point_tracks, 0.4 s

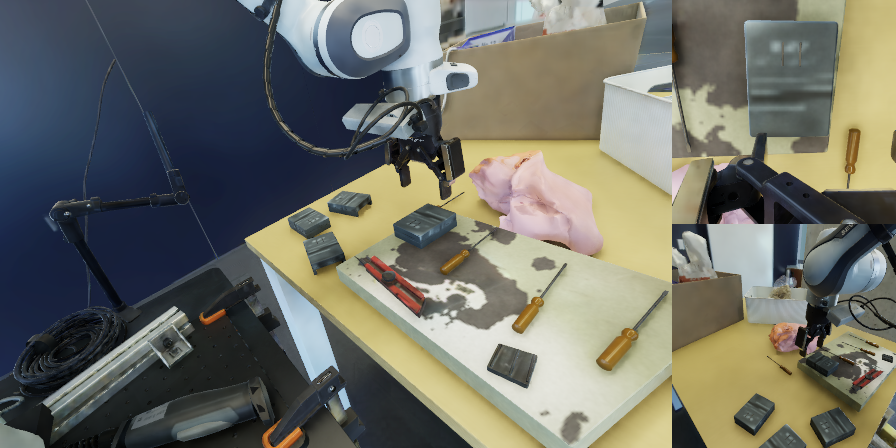R 160 -57 589, 23 83 51, -56 -31 77, 87. Camera 377, -22 -84 -49
0: (417.4, 127.1, 0.528)
1: (448.8, 199.8, 0.548)
2: (403.1, 185.6, 0.630)

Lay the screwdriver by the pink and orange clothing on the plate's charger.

0: (422.8, 123.2, 0.595)
1: (450.4, 188.7, 0.612)
2: (409.0, 177.5, 0.695)
